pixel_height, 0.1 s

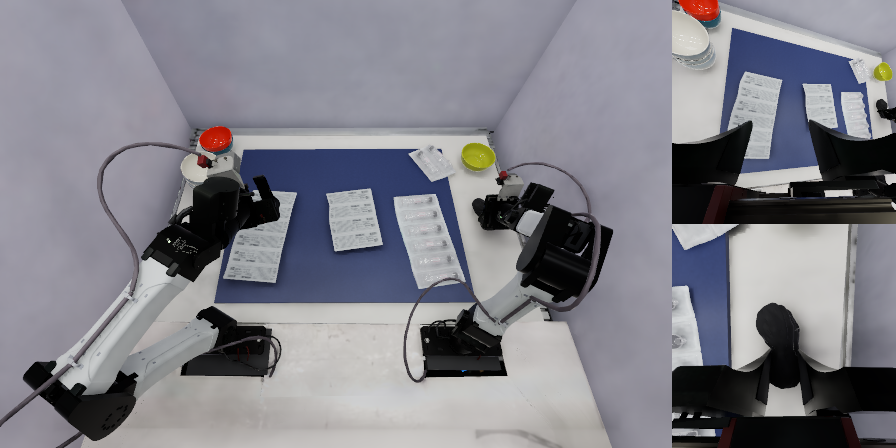R 475 826 478, -2 71 70, 100 0 2, 38. L -187 597 380, 10 51 85, 96 -26 5, 90. Camera 851, 0 88 48, 100 0 0

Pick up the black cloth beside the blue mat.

R487217024500500500491 L257205254
